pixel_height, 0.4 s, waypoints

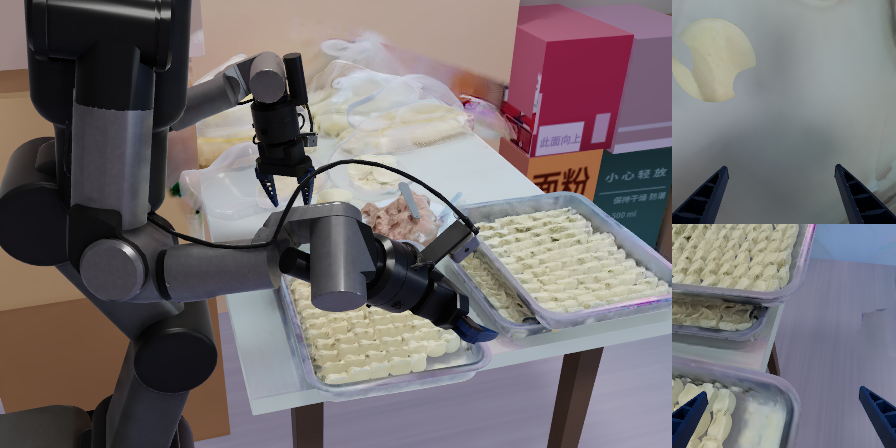R 190 616 818, 69 60 41, 48 5 -88, 101. L -96 688 1291, 13 99 3, 89 -10 -44, 69. Camera 769, 0 50 87, 100 0 0

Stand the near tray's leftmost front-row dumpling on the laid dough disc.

L294234081502566500501
